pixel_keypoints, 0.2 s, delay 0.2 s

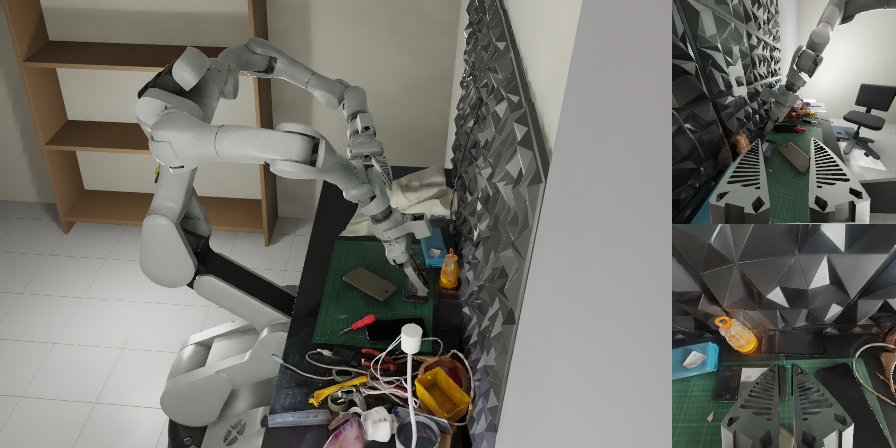R 232 160 1858, 48 76 44, -14 56 -82, 21. L 106 -105 1970, 14 81 -57, -99 9 -13, 85. Camera 1244, 0 -83 -56

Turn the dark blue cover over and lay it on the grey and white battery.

R573560476596602476596620472 L530396500518446500557442500
